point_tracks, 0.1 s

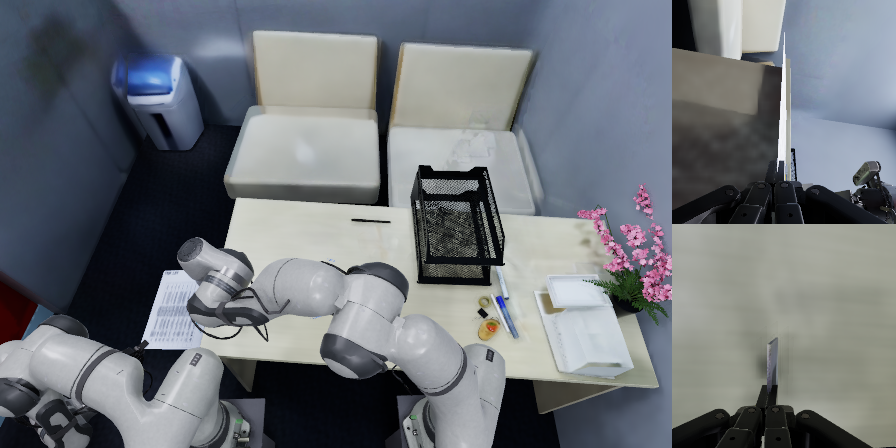R -290 252 1241, 17 54 82, 99 -9 -14, 3. L -618 390 1313, 62 -71 33, -19 -55 -82, 2. Camera 1271, 2 -54 -84
0: (225.9, 290.4, 1.142)
1: (237.7, 306.6, 1.242)
2: (244.7, 306.1, 1.239)
10: (115.1, 375.7, 1.273)
11: (142.9, 343.6, 1.304)
12: (146.8, 345.7, 1.322)

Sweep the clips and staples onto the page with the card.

0: (246.6, 291.2, 1.143)
1: (258.8, 307.1, 1.243)
2: (265.0, 306.6, 1.239)
10: (115.8, 375.5, 1.272)
11: (143.8, 343.7, 1.304)
12: (147.3, 345.6, 1.320)
